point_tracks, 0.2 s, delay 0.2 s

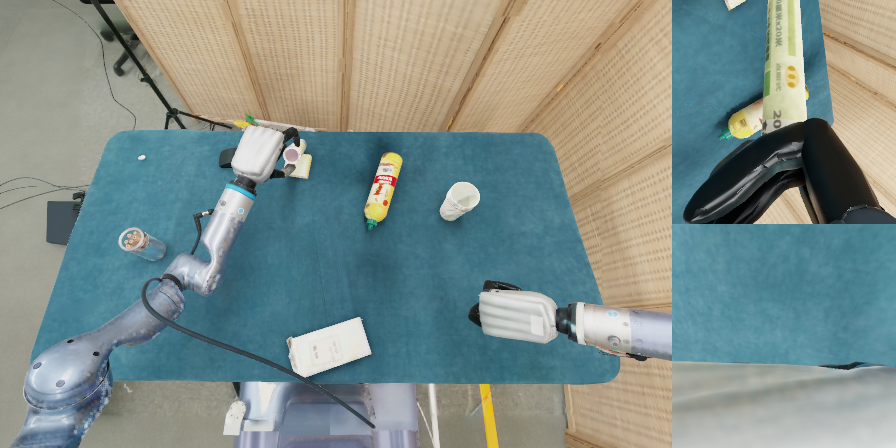R 308 152 557, 33 23 91, -93 22 29, 46, tips -24 95 113, -40 133 131, -35 80 77, -48 80 63, -63 76 56. L -90 -149 624, 67 -3 74, 29 -91 -30, 35, tips 13 97 109, 33 128 132, 34 76 83, 44 79 65, 61 78 58. Camera 754, 0 -37 -93
0: (509.4, 304.6, 0.447)
1: (515.2, 300.7, 0.547)
2: (477.6, 305.4, 0.566)
3: (-0.024, 0.095, 0.113)
4: (-0.040, 0.133, 0.131)
5: (-0.035, 0.080, 0.077)
6: (-0.048, 0.080, 0.063)
7: (-0.063, 0.076, 0.056)
10: (243.3, 145.3, 0.535)
11: (297.3, 142.3, 0.615)
12: (290.9, 167.3, 0.632)
13: (0.013, 0.097, 0.109)
14: (0.033, 0.128, 0.132)
15: (0.034, 0.076, 0.083)
16: (0.044, 0.079, 0.065)
17: (0.061, 0.078, 0.058)

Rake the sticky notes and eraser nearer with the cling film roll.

0: (509.3, 304.7, 0.447)
1: (516.9, 300.6, 0.546)
2: (475.9, 305.7, 0.567)
3: (-0.023, 0.095, 0.113)
10: (242.8, 148.3, 0.536)
11: (294.9, 152.5, 0.621)
12: (292.7, 161.6, 0.627)
14: (0.033, 0.127, 0.132)
